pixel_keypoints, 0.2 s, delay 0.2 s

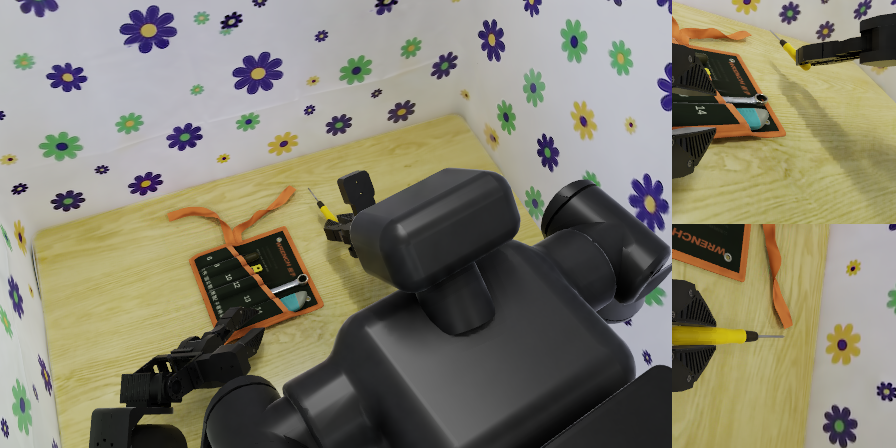R 3 0 1290, -37 -12 92, 87 -40 30, 17. L -148 176 1167, 42 -30 86, 28 94 19, 28. Camera 1108, 0 -59 -81

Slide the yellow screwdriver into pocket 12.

R525512500495502501504496497 L378695500421668500412627500
